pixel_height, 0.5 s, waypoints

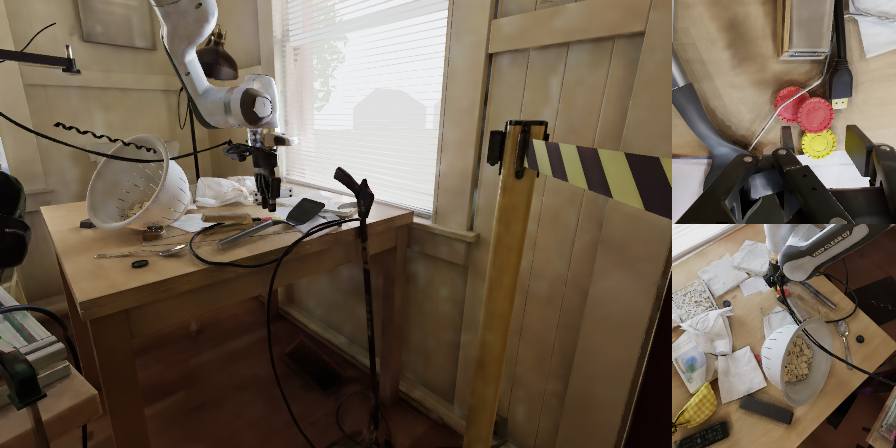R -193 237 992, 1 100 0, -53 0 85, 45. Camera 283, 0 28 96, 100 0 0

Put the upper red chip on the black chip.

R268215022500501501499
